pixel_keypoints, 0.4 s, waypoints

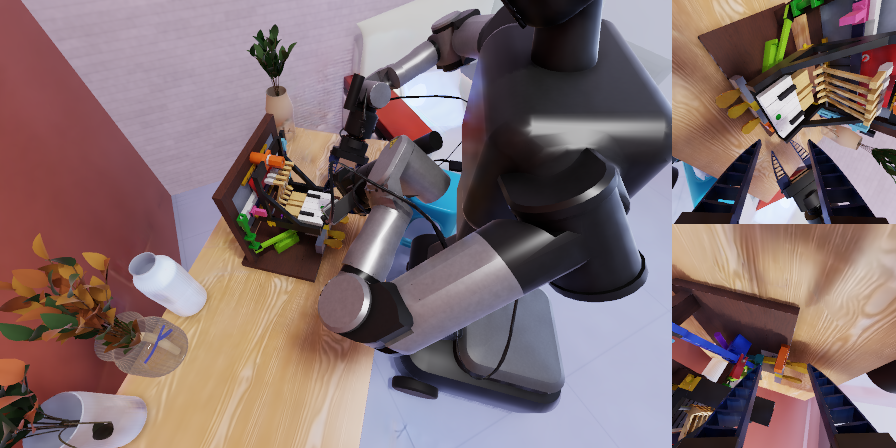R 14 -132 922, -31 86 42, 95 27 15, 58. L -2 -67 724, -50 10 86, -61 -75 -26, 59. Camera 796, -1 -56 -83

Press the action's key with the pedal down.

done
